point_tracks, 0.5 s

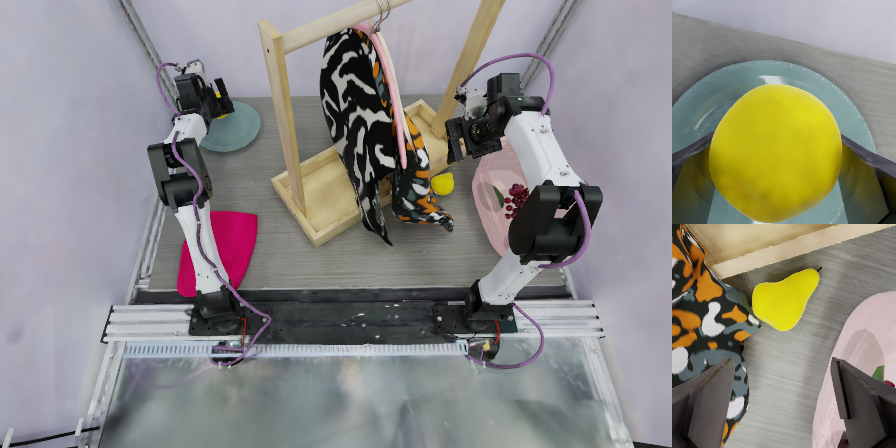R 328 -178 913, -18 1 98, 95 -26 17, 69. L -374 -376 1112, -3 -59 81, 97 -22 -12, 75. Camera 902, -1 -46 -89
0: (490.5, 144.9, 0.795)
1: (447.0, 159.3, 0.906)
2: (477.4, 151.5, 0.921)
10: (207.6, 118.1, 1.014)
11: (231.8, 101.2, 1.106)
12: (203.8, 109.0, 1.117)

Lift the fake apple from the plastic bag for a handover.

0: (484.5, 140.6, 0.814)
1: (442.6, 154.6, 0.924)
2: (472.6, 148.4, 0.939)
10: (209.7, 115.9, 1.036)
11: (225.0, 99.0, 1.127)
12: (208.7, 103.2, 1.131)
